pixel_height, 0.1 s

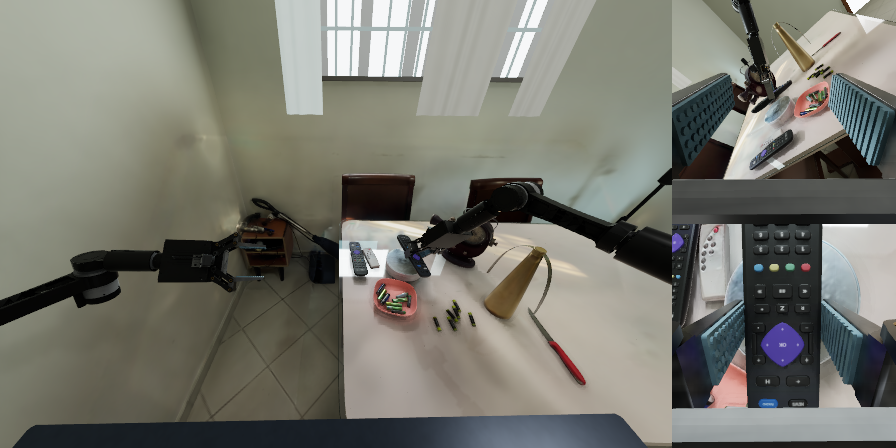R 282 525 577, -29 86 41, 95 23 19, 49. L -177 374 381, 98 13 12, 0 67 -74, 65. Base. Camera 623, 0 57 82, 100 -1 0

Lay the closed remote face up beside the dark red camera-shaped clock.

R430253100501494484489 L262262248500500500501
